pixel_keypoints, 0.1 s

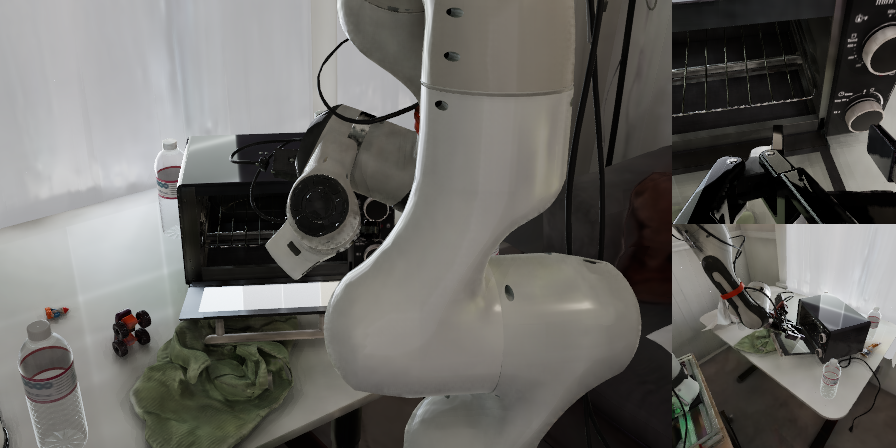R -1 16 1215, 6 10 99, 100 4 -6, 62. Camera 767, 0 -87 -49

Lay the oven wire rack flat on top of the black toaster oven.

R473503514453511512500513515
